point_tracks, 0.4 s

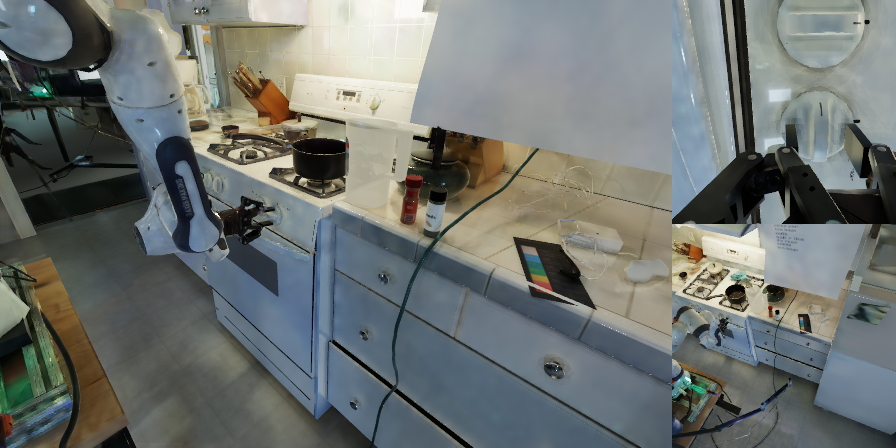R -196 -23 959, 67 -16 72, 16 -92 -36, 40. Camera 565, 2 -88 -48
0: (231.9, 222.8, 0.873)
1: (268.1, 225.7, 0.970)
2: (269.8, 206.5, 0.948)

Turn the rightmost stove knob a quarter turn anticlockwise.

0: (224.9, 224.2, 0.860)
1: (262.2, 226.9, 0.958)
2: (263.9, 207.5, 0.936)
